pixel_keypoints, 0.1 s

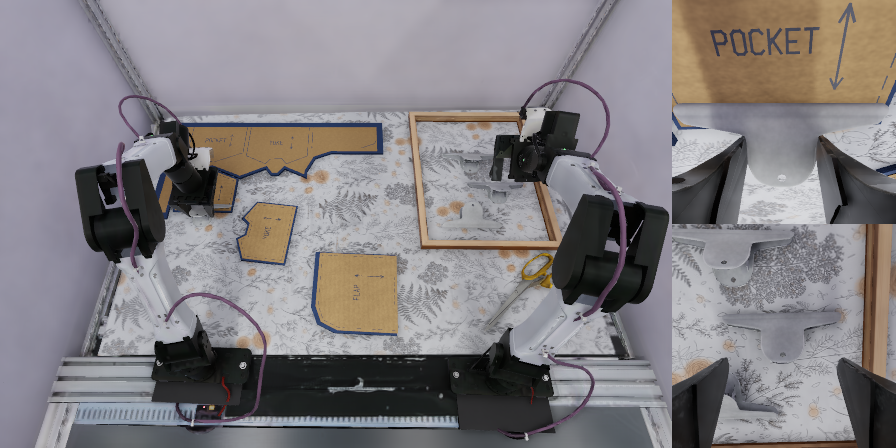R 420 -126 920, 5 -23 97, 100 1 -4, 87. L -345 -35 986, 4 35 93, 100 3 -5, 51. Camera 855, -2 -49 -87

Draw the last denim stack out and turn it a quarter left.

R698430502650422502699422502 L346446492372477494360477491
